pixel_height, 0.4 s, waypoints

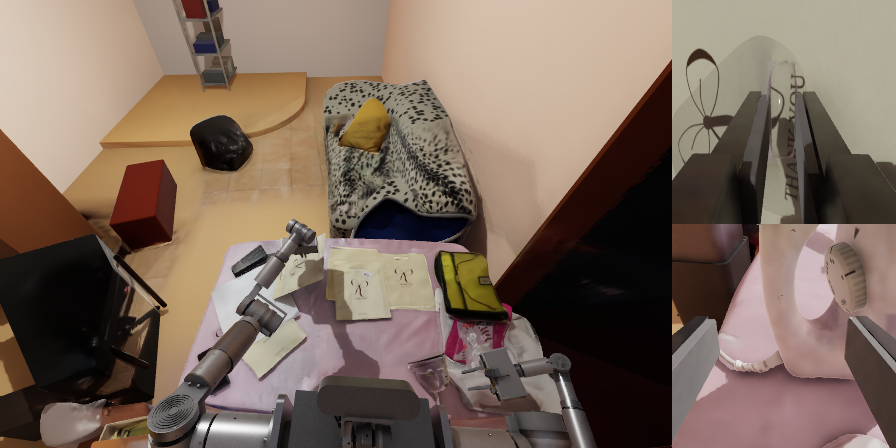R 463 1108 272, -94 33 -10, -10 0 99, 46. L -153 1072 789, 4 96 26, 100 -5 4, 8. Camera 1238, 0 74 68, 100 0 0

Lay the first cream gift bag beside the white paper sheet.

R468380130500500500501 L308259135500501501492
